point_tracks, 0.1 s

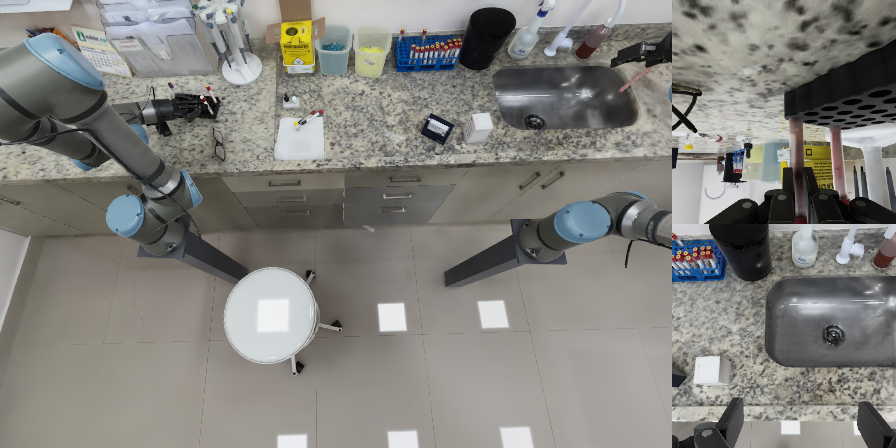R 763 -418 809, 0 -16 99, 100 0 0, 87. L -502 -449 1179, 77 -33 55, -54 -79 28, 10. Camera 1039, -1 -32 -95
0: (679.4, 44.7, 0.691)
1: (608.5, 63.7, 0.809)
2: (649.6, 63.6, 0.809)
10: (170.1, 109.4, 1.113)
11: (202.0, 102.8, 1.183)
12: (205.4, 108.3, 1.175)

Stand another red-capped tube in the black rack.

0: (679.5, 44.7, 0.691)
1: (608.5, 63.6, 0.809)
2: (649.7, 63.6, 0.809)
10: (170.5, 110.0, 1.116)
11: (202.8, 104.0, 1.185)
12: (205.3, 108.2, 1.178)
